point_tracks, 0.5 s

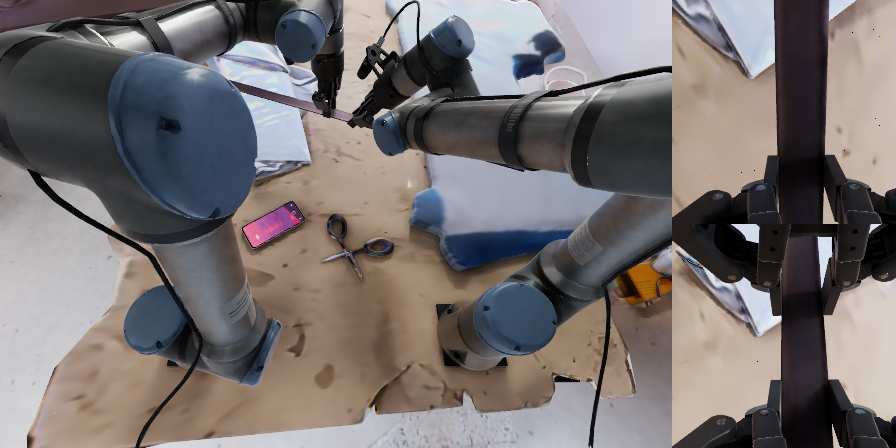R 49 -274 801, -54 18 82, 37 -83 43, 31. L -17 -300 807, 2 46 89, 37 -83 42, 31. Camera 762, -1 -46 -89
0: (386.2, 93.8, 0.703)
1: (351.6, 125.2, 0.790)
2: (358.4, 111.8, 0.812)
10: (327.6, 67.0, 0.701)
11: (333.0, 102.5, 0.818)
12: (325.6, 115.5, 0.796)

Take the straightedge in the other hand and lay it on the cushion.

0: (386.3, 93.9, 0.702)
1: (353.8, 121.1, 0.797)
2: (356.4, 115.8, 0.805)
10: (327.5, 67.0, 0.701)
11: (333.9, 100.9, 0.821)
12: (324.7, 117.2, 0.794)
